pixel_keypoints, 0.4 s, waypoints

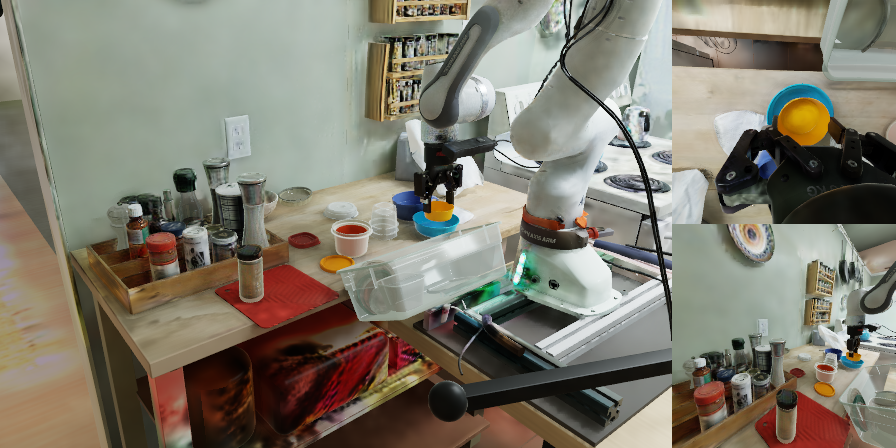R 254 -40 1374, 5 94 33, -81 23 -54, 74. Camera 572, 0 -92 -39

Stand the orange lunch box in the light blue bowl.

R601421508607487501591495517
